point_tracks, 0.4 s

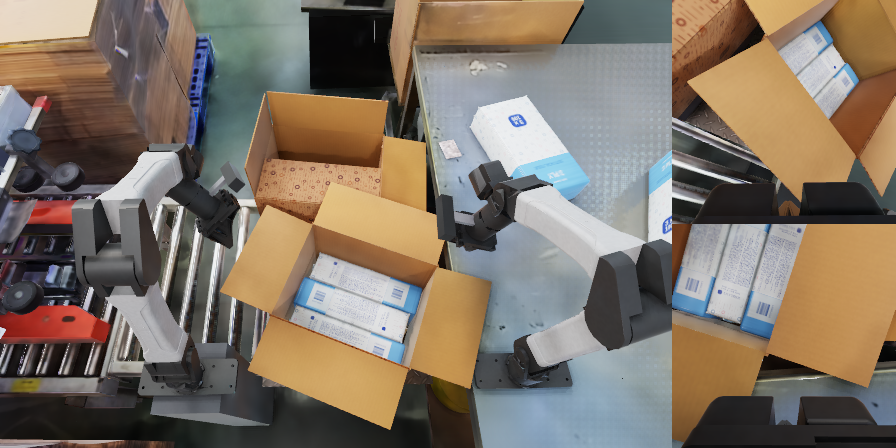R 311 56 914, -29 43 86, 6 -89 46, 0. L -250 46 911, 57 53 63, 40 49 -77, 0. Camera 1212, 0 -48 -88
0: (504.5, 226.5, 0.811)
1: (470.9, 252.4, 0.909)
2: (470.1, 244.5, 0.919)
10: (185.5, 216.0, 0.835)
11: (228.4, 246.5, 0.903)
12: (226.7, 241.8, 0.919)

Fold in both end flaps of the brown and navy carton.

0: (526.5, 238.0, 0.810)
1: (485.9, 263.1, 0.902)
2: (487.3, 256.2, 0.914)
10: (177.1, 218.2, 0.861)
11: (224.5, 243.7, 0.922)
12: (221.6, 242.1, 0.938)
